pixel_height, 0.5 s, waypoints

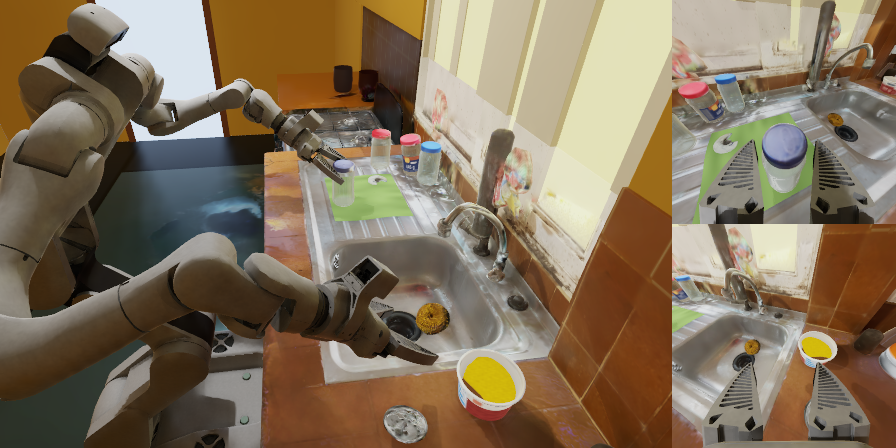R 127 559 477, 65 66 38, 50 0 -87, 110. L 28 590 1153, 79 57 -22, -26 0 -96, 103. Camera 858, 0 56 83, 100 0 0

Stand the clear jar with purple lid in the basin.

R409334299500500500501 L345172270500500499441
